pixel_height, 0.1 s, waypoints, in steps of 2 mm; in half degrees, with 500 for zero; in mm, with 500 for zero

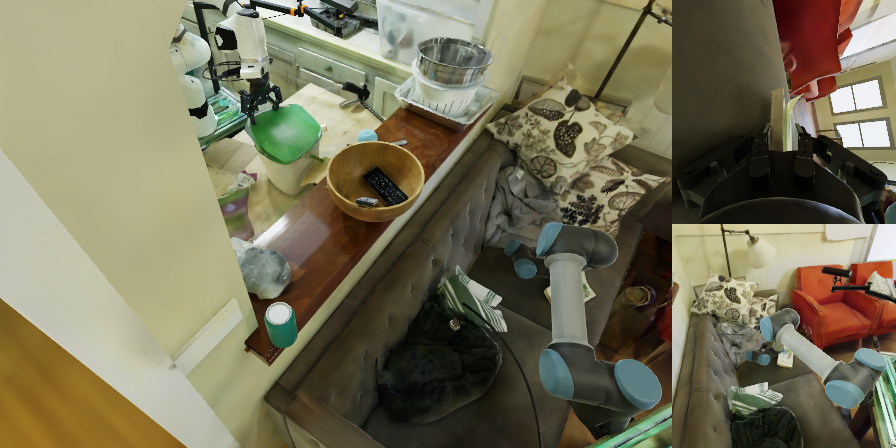R 999 1574 960, 86 36 -36, 20 -89 -40, 36. Camera 1726, 0 78 63, 100 0 0

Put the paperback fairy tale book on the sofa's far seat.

R568280077500500500514
